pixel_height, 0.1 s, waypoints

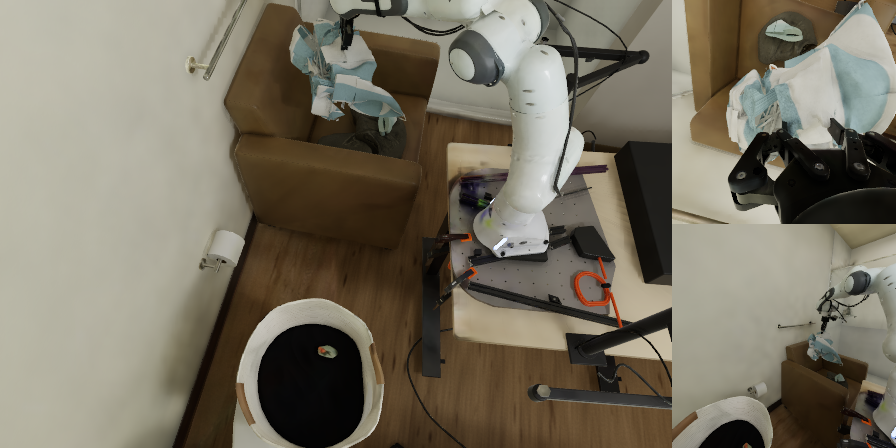R 24 948 1142, -10 99 11, 7 12 -99, 65. Camera 1191, 0 89 46, 100 0 0

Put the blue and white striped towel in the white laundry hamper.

R344034267500502499460
